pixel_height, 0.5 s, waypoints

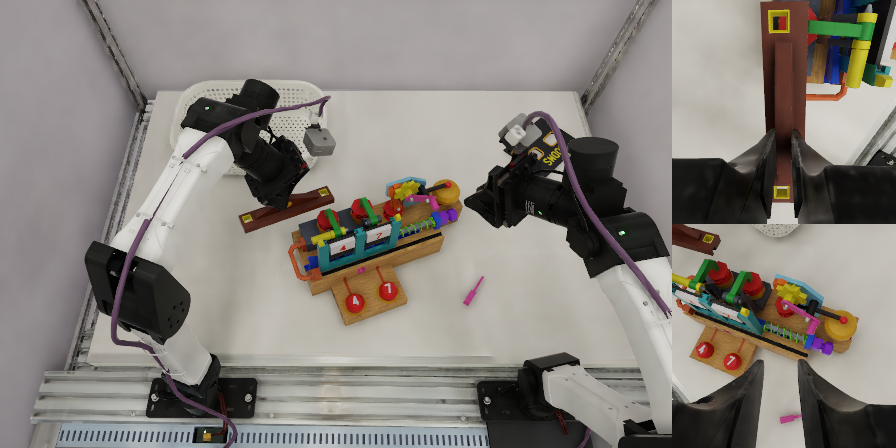R 220 665 442, -64 43 64, 73 8 68, 29. L -101 741 483, 44 88 15, 42 -6 -90, 12. Camera 958, -1 86 50, 100 1 0

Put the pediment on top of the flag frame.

R477194293 L355206250509507497488
